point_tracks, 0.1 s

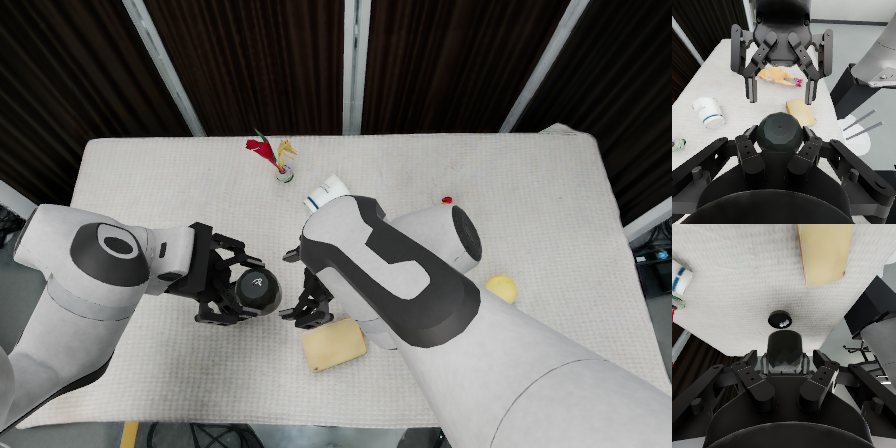R -79 100 726, -70 28 66, -2 92 -40, 85. L -134 106 740, 71 30 64, -1 91 -41, 69. Camera 885, 0 -41 -91
0: (339.3, 270.5, 0.647)
1: (289.1, 255.3, 0.747)
2: (285.1, 318.2, 0.705)
10: (188.0, 271.4, 0.663)
11: (252.5, 314.9, 0.722)
12: (257.2, 262.5, 0.758)

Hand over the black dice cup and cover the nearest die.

0: (331.3, 273.4, 0.659)
1: (282.9, 258.1, 0.759)
2: (278.6, 320.2, 0.717)
10: (187.8, 271.3, 0.663)
11: (253.4, 302.6, 0.730)
12: (256.0, 273.8, 0.750)
